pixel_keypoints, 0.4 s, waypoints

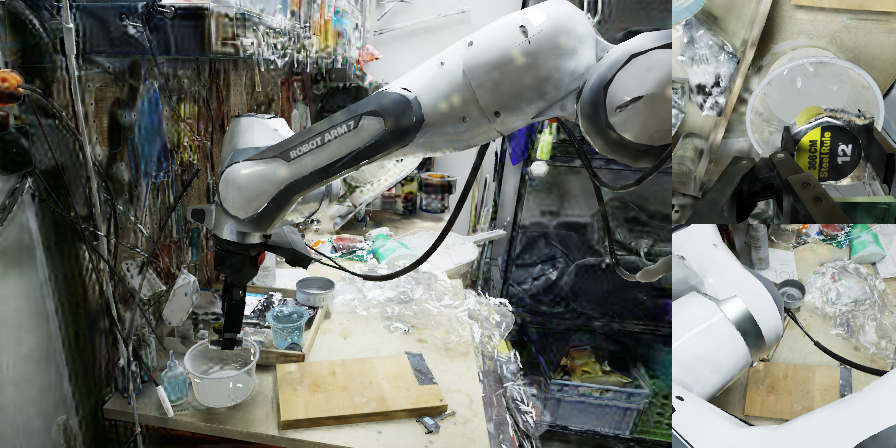R -171 176 727, -19 94 27, 23 31 -92, 54. Camera 506, 2 -95 -32

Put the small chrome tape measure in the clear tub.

R399570509390664483390681535
